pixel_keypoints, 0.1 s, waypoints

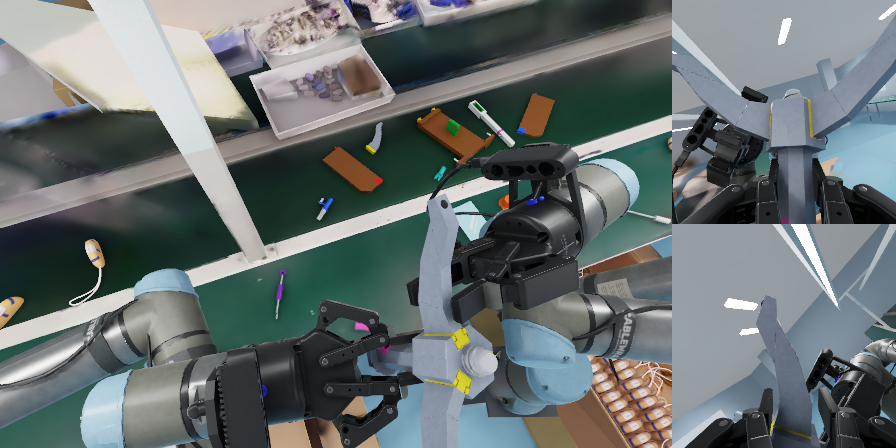R 88 63 316, -81 33 -48, -54 -9 84, 45. L 81 125 355, 98 -20 -7, 19 97 -19, 32. Camera 1008, -2 -46 -89

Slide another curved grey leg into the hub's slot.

R685533500635624508580597496 L462729499586713507581680491
